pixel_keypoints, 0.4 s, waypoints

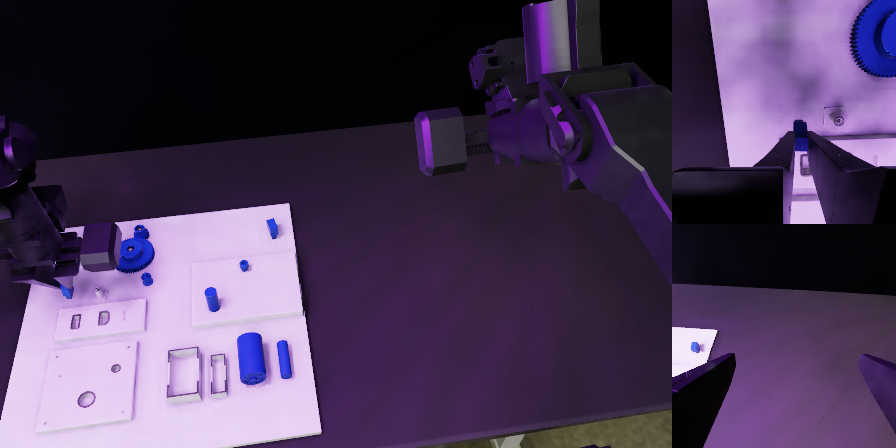R 160 -101 659, -18 -14 97, 97 -16 15, 85. L -368 79 804, -1 59 80, 99 -9 8, 6. Camera 706, 0 -67 -75

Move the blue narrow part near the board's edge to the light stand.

R697363500 L195551466240625470225628470
